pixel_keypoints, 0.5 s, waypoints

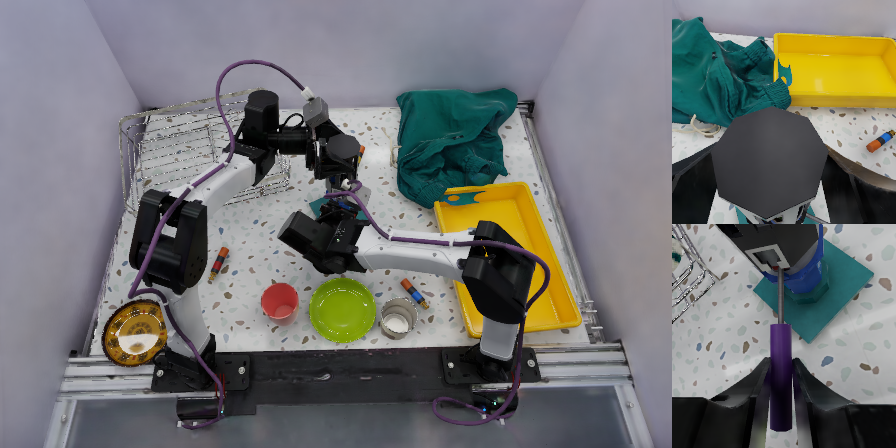R -16 2 952, 7 -47 88, 90 40 15, 17. L 24 -151 917, 99 -2 15, 10 84 -53, 73. Camera 961, 0 -49 -87

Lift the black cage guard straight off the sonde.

R489539500490493501498499498 L453387477512401489509372465
